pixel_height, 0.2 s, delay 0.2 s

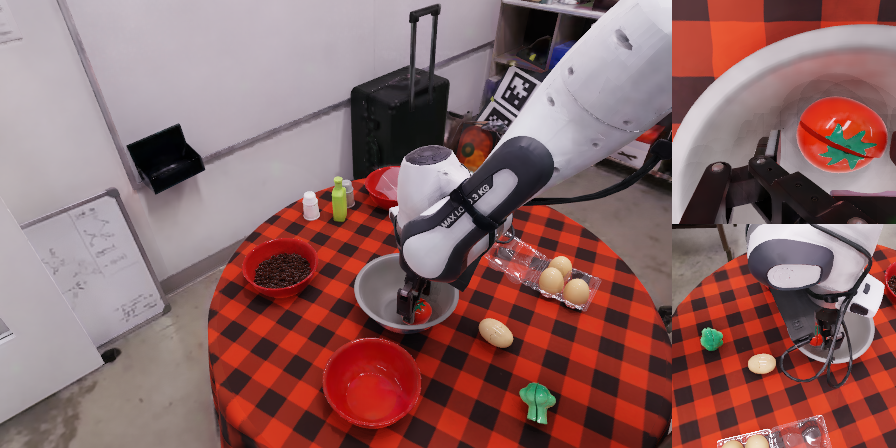R 120 683 590, 1 100 0, -53 1 -85, 74. Camera 718, -3 62 78, 100 5 0

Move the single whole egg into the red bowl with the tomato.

R415307037500500501501
